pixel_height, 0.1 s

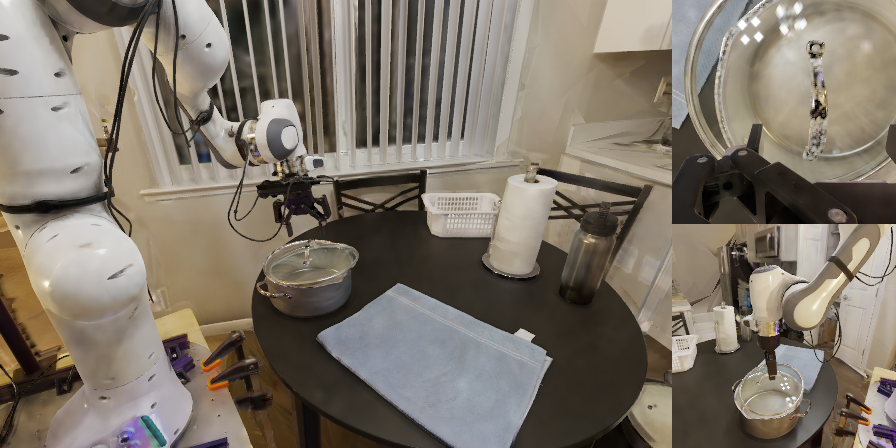R -92 413 804, 14 99 -7, -97 15 21, 88. Camera 610, -1 43 90, 100 3 0

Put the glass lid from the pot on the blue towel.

R308236196500500500501
